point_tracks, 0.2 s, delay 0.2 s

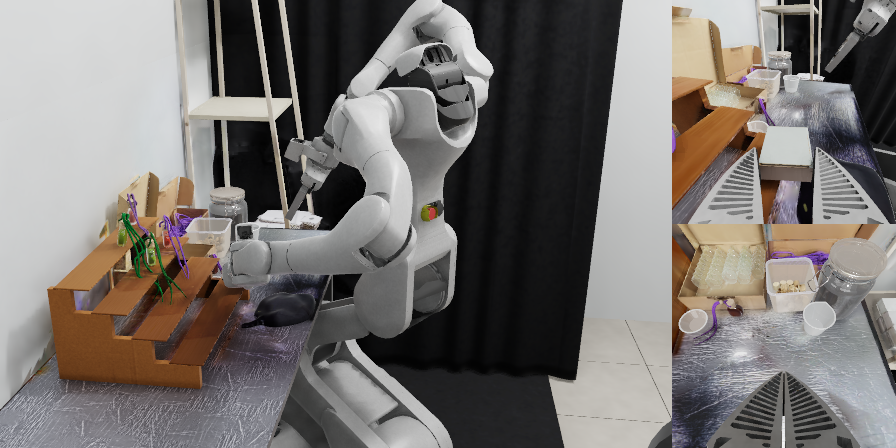R -126 -24 2109, -47 80 38, 17 -34 92, 0. L -216 122 1810, -14 14 98, 99 -6 15, 72. Base. Camera 831, 0 -94 -34
0: (309.9, 179.7, 2.063)
1: (289.4, 216.6, 2.100)
2: (291.0, 214.2, 2.118)
10: (246.1, 271.2, 1.692)
11: (264.2, 274.0, 1.817)
12: (225.3, 276.9, 1.803)
base: (0.000, 0.000, 0.000)

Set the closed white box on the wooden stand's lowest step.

0: (310.0, 179.8, 2.063)
1: (289.5, 216.7, 2.100)
2: (291.1, 214.2, 2.118)
10: (242.6, 272.8, 1.683)
11: (260.0, 275.5, 1.807)
12: (222.2, 278.4, 1.793)
base: (0.000, 0.000, 0.001)
